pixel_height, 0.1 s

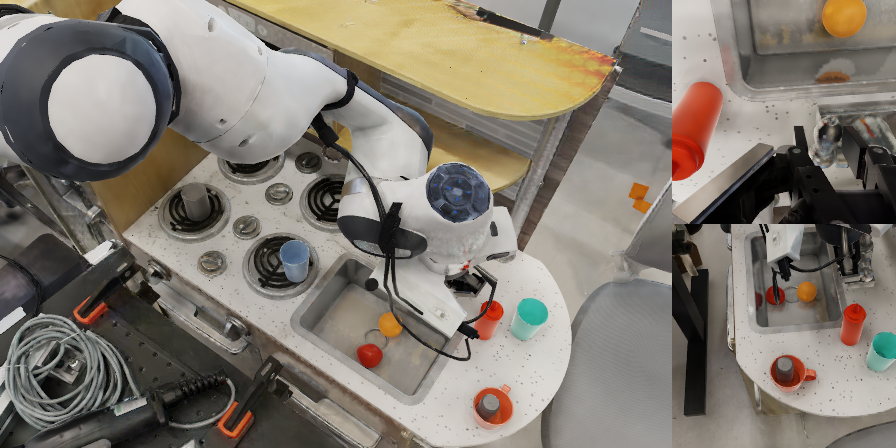R 164 824 474, 9 97 23, -80 -7 60, 33. Camera 896, 0 82 58, 100 0 0

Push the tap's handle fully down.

R435276094513498493500
